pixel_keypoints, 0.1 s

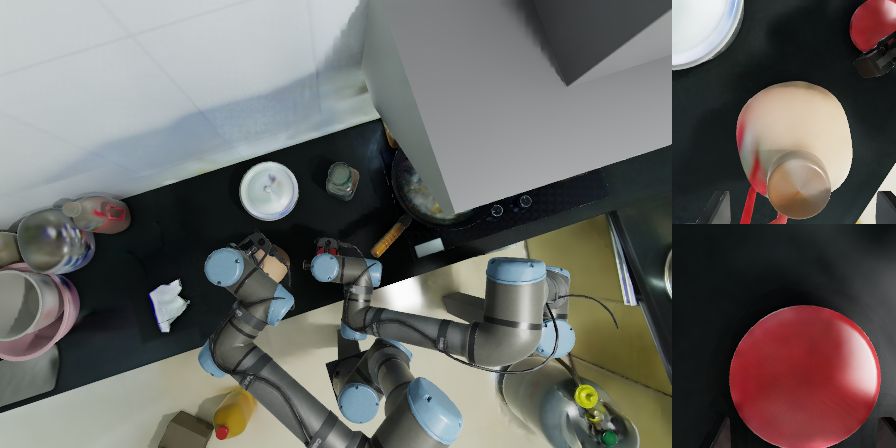R -34 151 1305, 0 10 100, 99 13 -2, 88. L -231 116 1052, 0 9 100, 74 67 -6, 87. Camera 1330, 0 -9 -100

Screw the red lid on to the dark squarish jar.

R490562510476558509505564509 L408562500433582500404541500
